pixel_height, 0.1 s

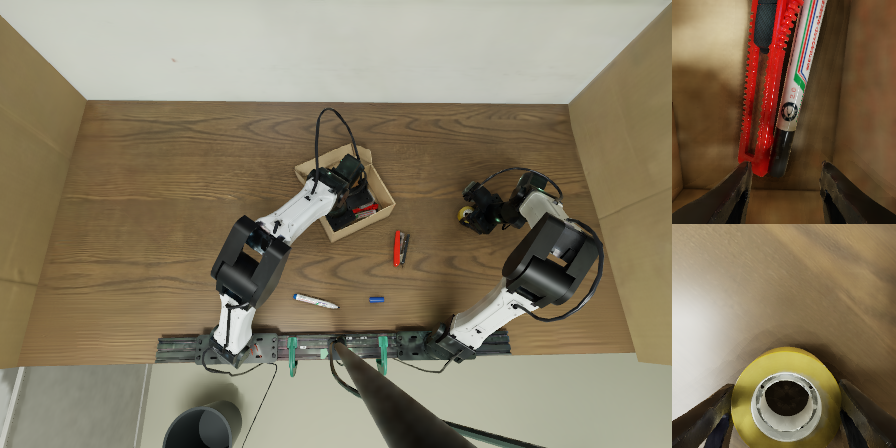R 426 884 327, -29 92 27, 70 1 72, 54. L 42 849 304, 19 98 6, 46 -3 -89, 37. Camera 903, 3 95 32, 100 -3 0

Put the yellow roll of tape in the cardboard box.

R471214032503500498459 L344207111513498490499
